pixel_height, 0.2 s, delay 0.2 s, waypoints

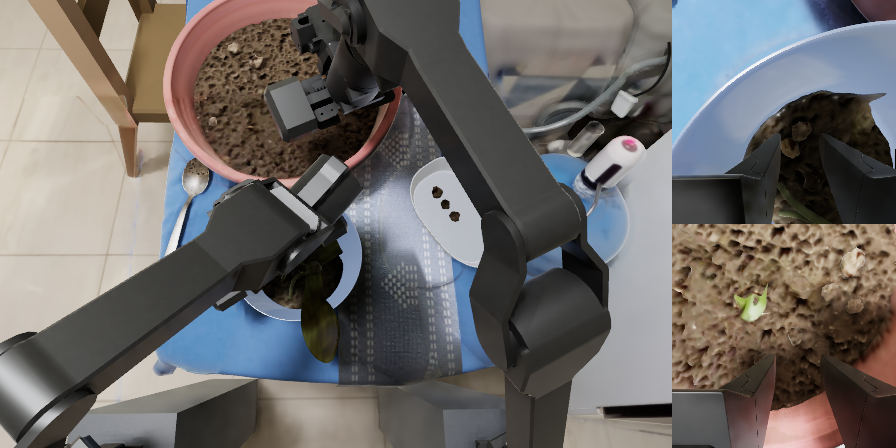R 19 488 299, -13 96 24, 90 2 44, 29. L -71 586 131, -14 97 19, 83 1 55, 25. Camera 632, 3 96 28, 100 -3 0

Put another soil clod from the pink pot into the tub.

R338109137500500501501 L273252045499502499496
